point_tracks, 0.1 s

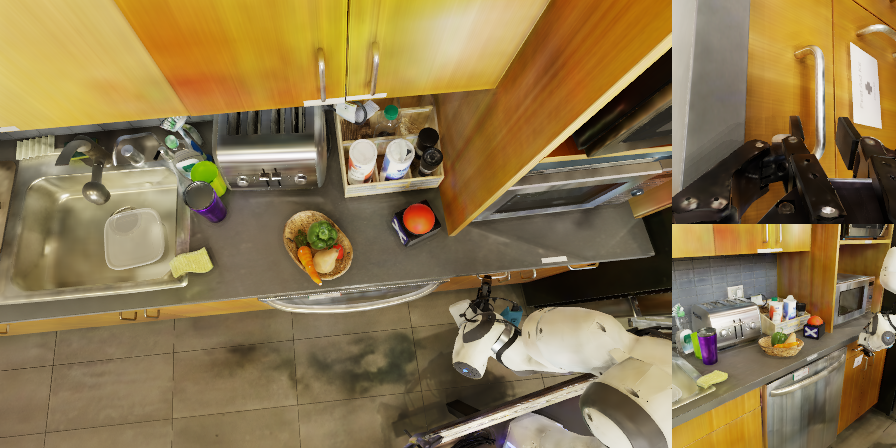R 478 185 1172, 43 -54 72, 6 81 58, 30. Camera 1095, -1 -29 -96
0: (480.6, 309.1, 1.086)
1: (487.7, 276.5, 1.158)
2: (484.9, 287.9, 1.187)

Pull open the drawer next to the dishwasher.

0: (481.9, 306.7, 1.095)
1: (488.8, 274.6, 1.167)
2: (486.1, 285.9, 1.196)
